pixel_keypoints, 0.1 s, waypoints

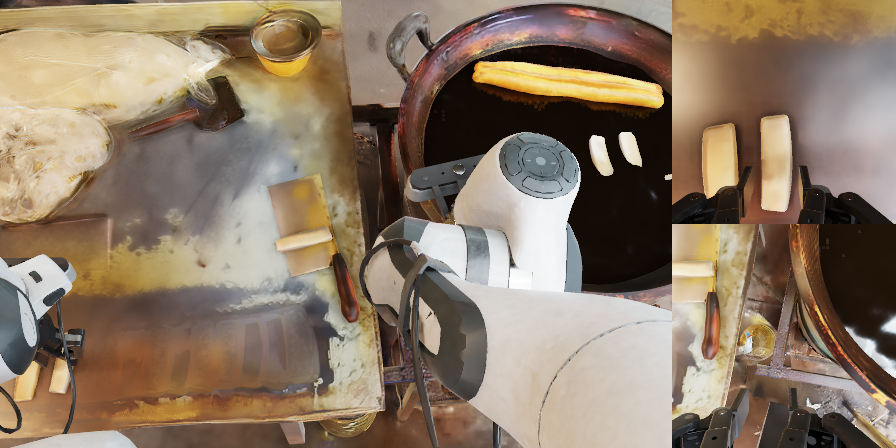R 156 62 846, -5 32 95, 97 -22 12, 38. L -436 212 952, 0 52 86, 100 -2 2, 42. Camera 970, 0 -47 -88

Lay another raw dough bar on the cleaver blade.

R634530500594573500630560500 L192657508244699506208700507
